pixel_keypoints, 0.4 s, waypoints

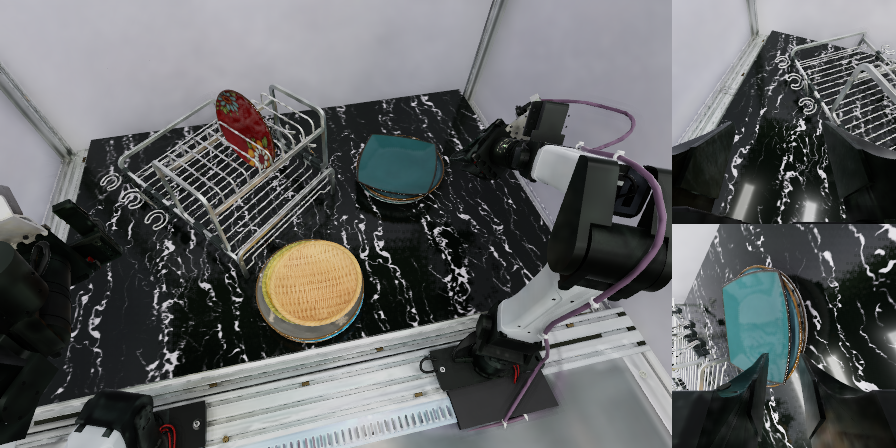R 282 -144 816, -29 -30 91, 73 55 41, 27. L -385 20 516, -45 -64 63, 88 -44 18, 87. Camera 716, 0 -57 -82

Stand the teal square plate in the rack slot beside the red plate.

R650426538608404533619419530
